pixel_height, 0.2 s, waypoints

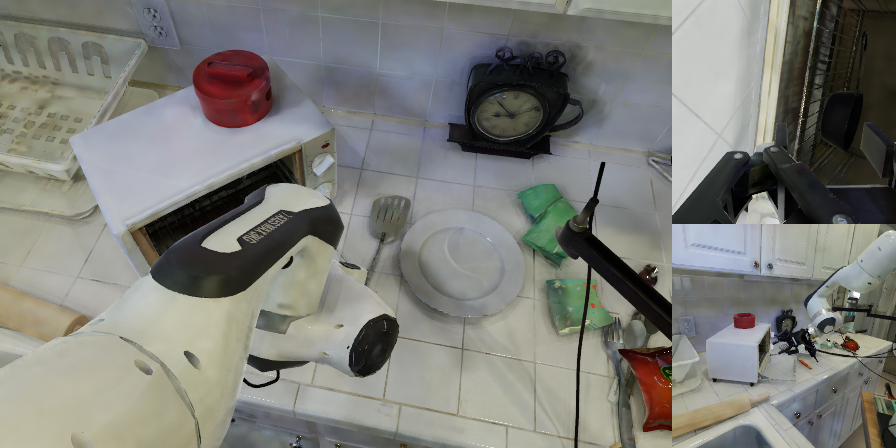R -141 666 421, -51 52 69, -38 -85 36, 58. Camera 792, -1 83 56, 100 2 0

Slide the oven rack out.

R243236097505503515478
